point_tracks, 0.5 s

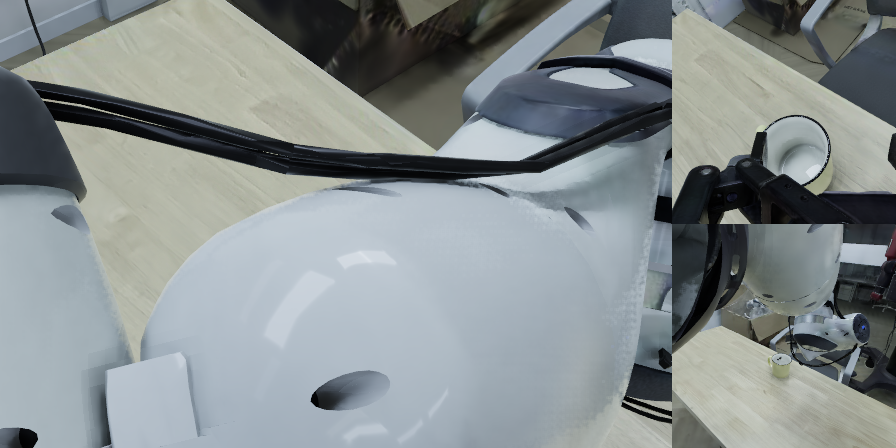R 203 0 814, -13 -17 98, 96 24 17, 84. Camera 770, 0 -70 -72
0: (649.2, 254.4, 0.697)
1: (525.4, 209.2, 0.805)
2: (642.2, 239.6, 0.824)

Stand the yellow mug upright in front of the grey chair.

done
